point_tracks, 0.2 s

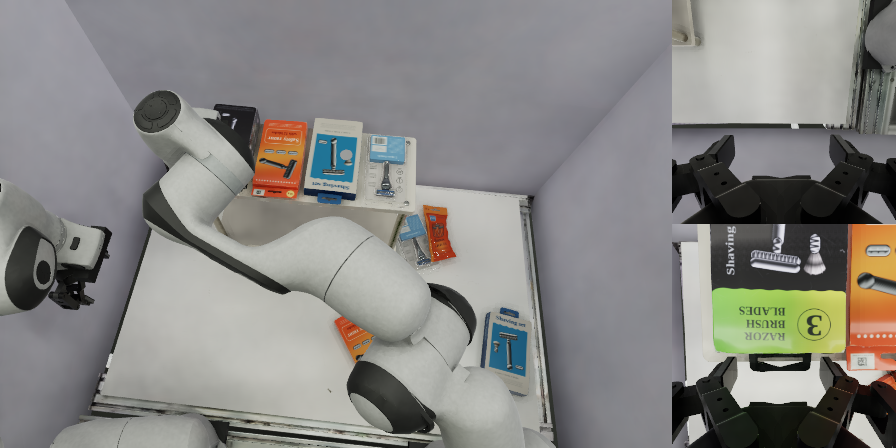R -248 -81 908, -1 23 97, 99 11 -2, 75. L -468 105 837, -2 43 90, -9 90 -43, 85. Camera 1177, 2 -43 -90
0: (201.9, 165.4, 0.791)
1: (196.7, 183.5, 0.909)
2: (241.0, 188.2, 0.907)
10: (61.9, 255.5, 0.729)
11: (86.8, 304.1, 0.815)
12: (104.5, 252.9, 0.860)

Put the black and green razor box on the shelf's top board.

0: (197.6, 169.7, 0.749)
1: (192.9, 188.2, 0.866)
2: (239.4, 193.1, 0.864)
10: (62.0, 255.6, 0.729)
11: (86.8, 304.2, 0.815)
12: (104.6, 252.9, 0.860)
